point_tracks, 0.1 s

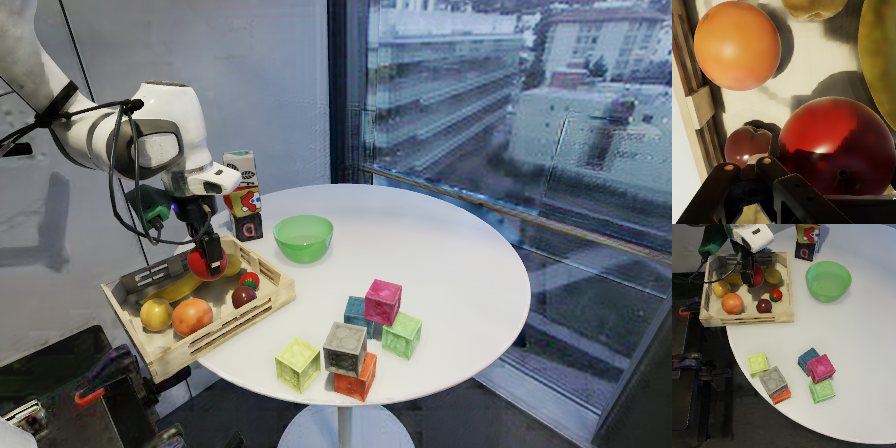R -260 81 711, 1 87 49, -60 -39 70, 69. Camera 510, -1 -88 -48
0: (197.5, 211.4, 0.652)
1: (217.1, 274.0, 0.680)
2: (202.3, 253.4, 0.742)

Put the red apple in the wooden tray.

0: (198.1, 226.2, 0.669)
1: (213.4, 282.3, 0.708)
2: (206.3, 270.6, 0.744)
